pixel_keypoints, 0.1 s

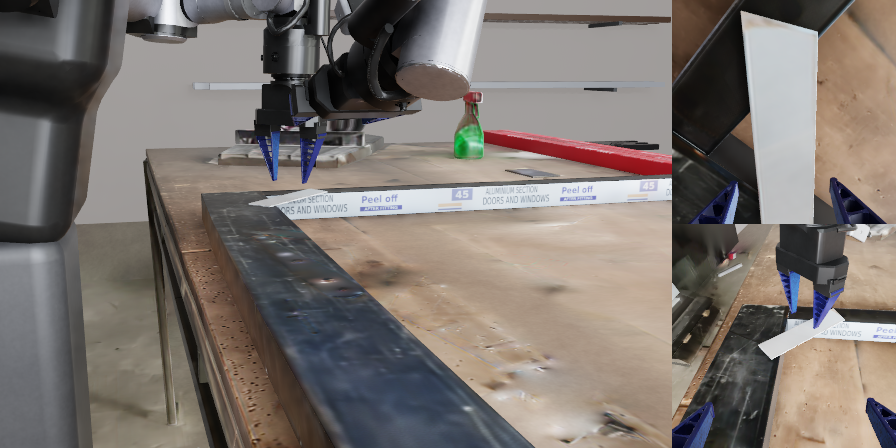R -4 -130 906, -38 10 92, 92 -8 39, 91. L -73 -77 1164, 0 98 21, 86 10 -49, 55. Camera 249, 0 -98 -21

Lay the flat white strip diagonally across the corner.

R537305500457345501534342499 L451300493475417494433412496
